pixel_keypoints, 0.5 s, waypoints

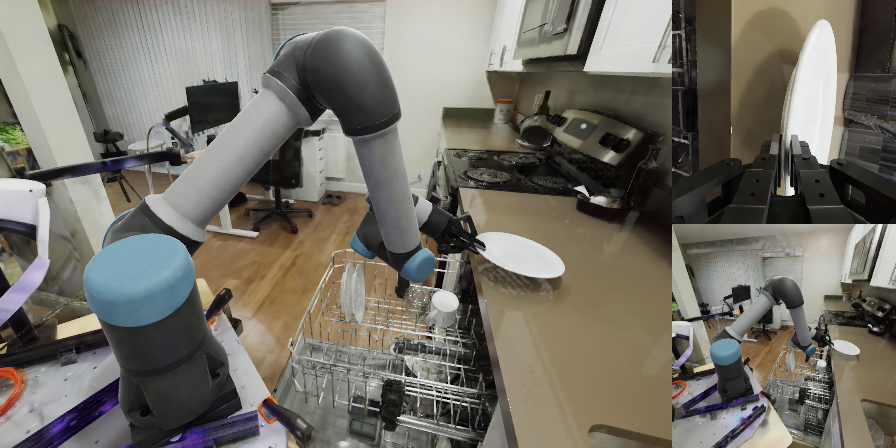R 353 57 774, 87 49 5, 45 -76 -47, 5. Camera 454, 0 -89 -45

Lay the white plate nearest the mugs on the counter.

R616511468657552454662545457
